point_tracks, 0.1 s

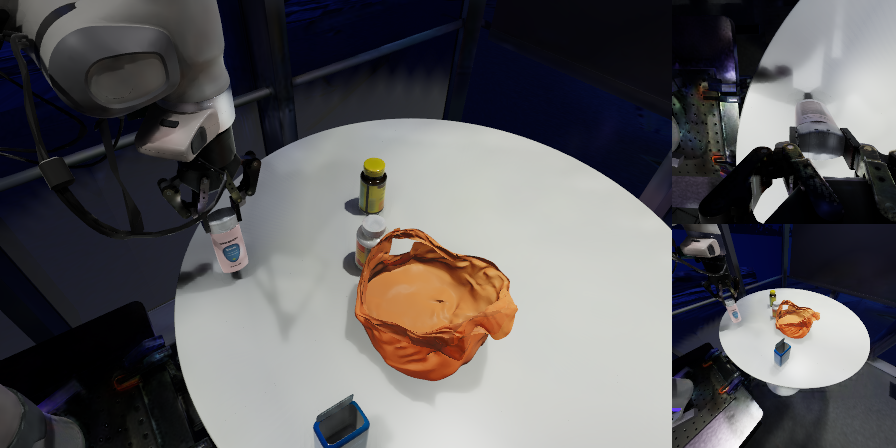R -170 -8 664, -2 71 71, 86 -35 37, 44. Camera 617, 0 -69 -72
0: (206.0, 151.9, 0.579)
1: (200.1, 225.9, 0.653)
2: (241.5, 211.0, 0.676)

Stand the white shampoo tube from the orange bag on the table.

0: (210.9, 163.0, 0.597)
1: (219.3, 228.1, 0.680)
2: (234.3, 222.4, 0.688)
